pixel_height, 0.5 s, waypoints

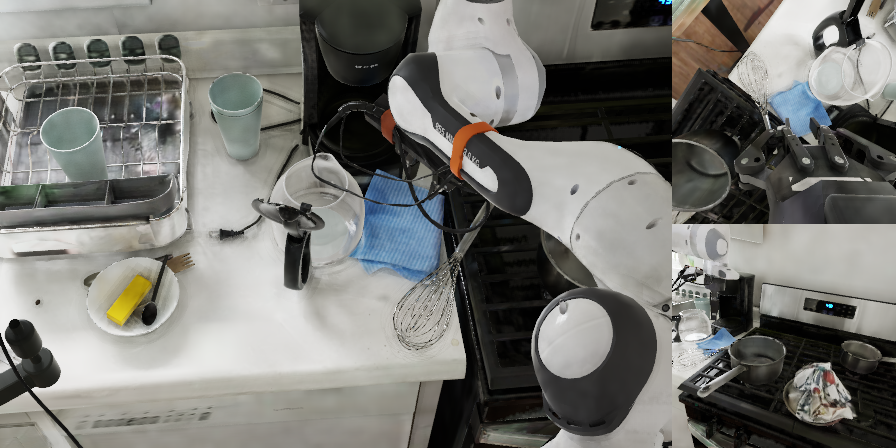R 128 1014 791, -12 99 -6, -71 -5 70, 40. Camera 1183, 0 82 58, 100 0 0

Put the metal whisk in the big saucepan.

R491186122508475487499
